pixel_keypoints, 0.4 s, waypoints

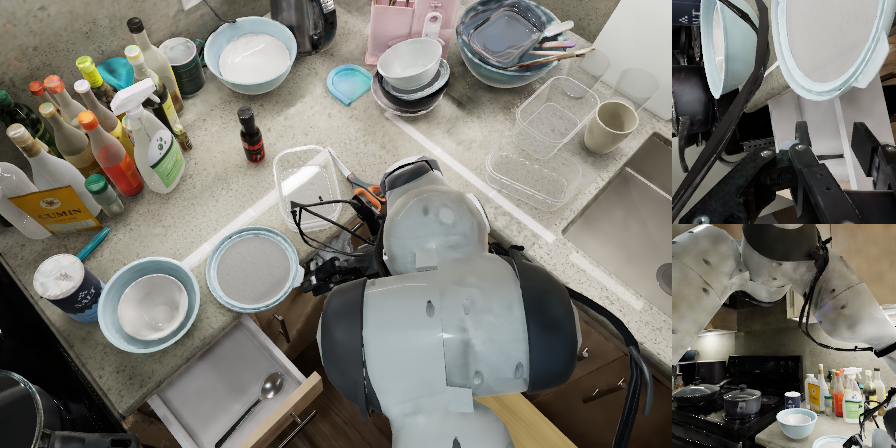R -45 122 1001, -86 41 31, 44 28 86, 37. Camera 1000, 0 -47 -88

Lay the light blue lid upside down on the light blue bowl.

R544601573485579552486593546
